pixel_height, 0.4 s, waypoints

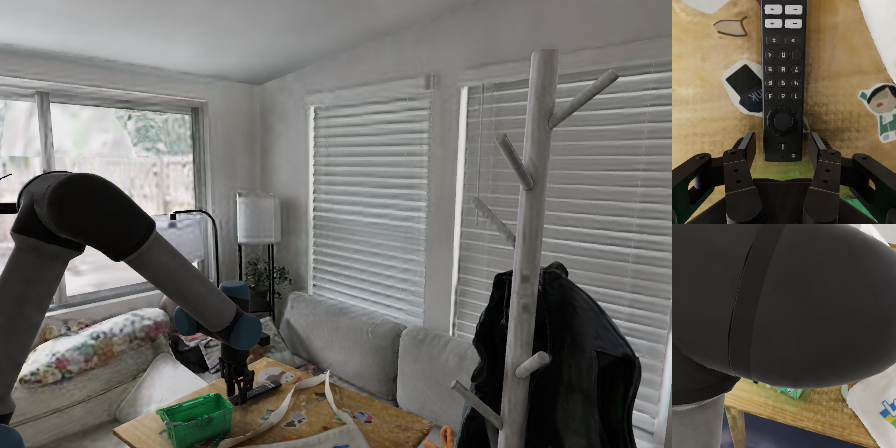R -254 605 1068, 0 100 1, 71 1 -71, 48. Camera 632, 0 14 99, 100 -1 0

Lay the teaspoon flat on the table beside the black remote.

R236384056500500500501
